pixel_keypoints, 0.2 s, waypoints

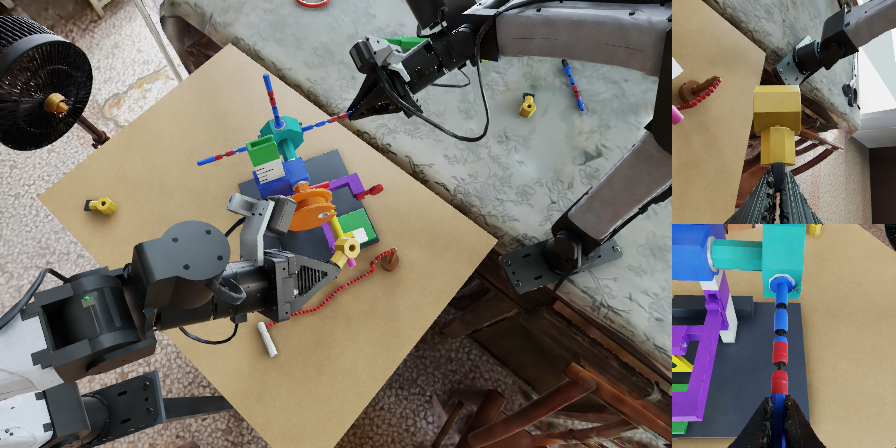R 30 -175 653, -80 46 37, -35 -88 33, 7. L -12 59 506, 84 -9 54, 54 4 -84, 5. Camera 709, -2 -37 -93

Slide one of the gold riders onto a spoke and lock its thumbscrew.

R586265497521342500516326498 L384520437499492395493496395
